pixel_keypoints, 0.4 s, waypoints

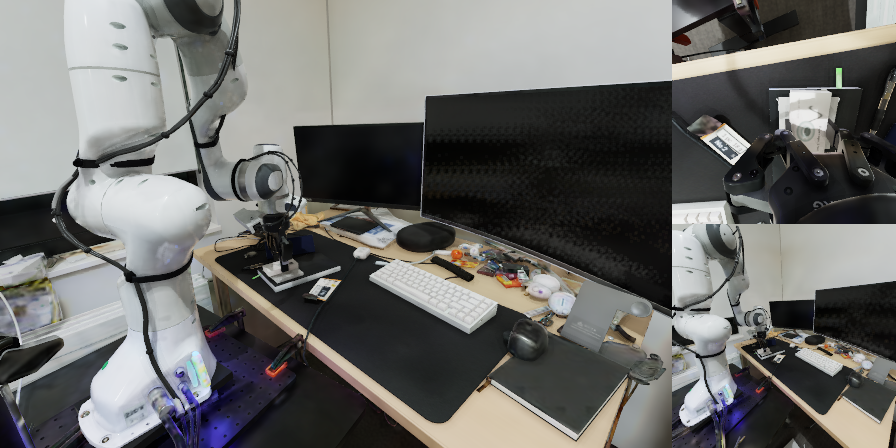R -162 121 979, 4 94 33, -54 -26 80, 49. Camera 489, -4 -94 -33

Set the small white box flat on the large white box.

R443507506451570510443559503
